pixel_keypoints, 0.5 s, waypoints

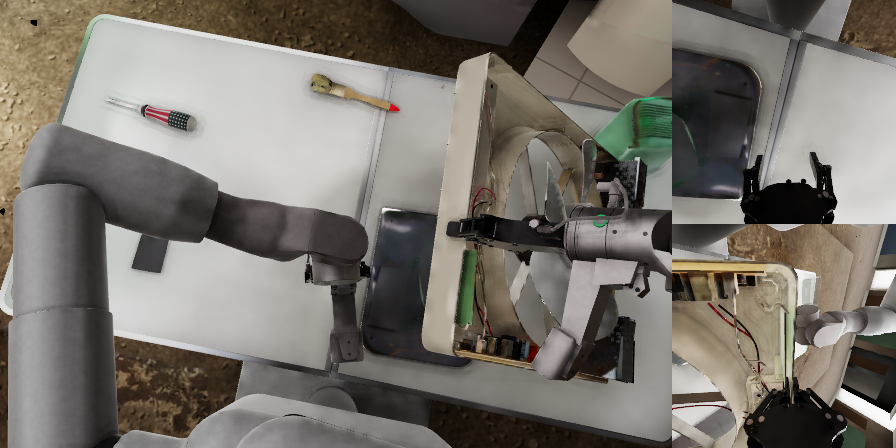R 142 8 666, -71 -6 71, -67 -26 -69, 3. L 2 90 983, -3 22 98, -100 8 -5, 70. Camera 1019, 0 -21 -98

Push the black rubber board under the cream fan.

R719522500624513498615508502 L490571509467577511514589506
